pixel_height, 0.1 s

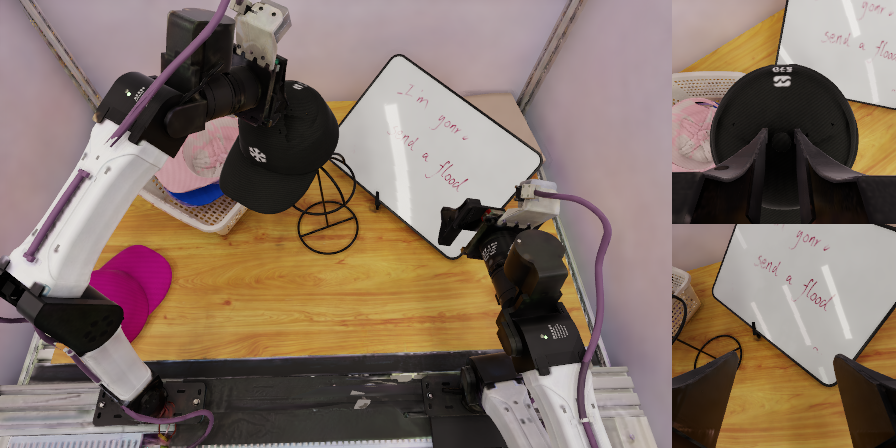R 227 605 352, -6 22 97, 96 27 0, 85. L -98 471 490, 45 49 74, 84 3 -53, 21. Camera 847, -1 87 49, 100 1 0

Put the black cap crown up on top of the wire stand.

R471216242 L297108381509490494479
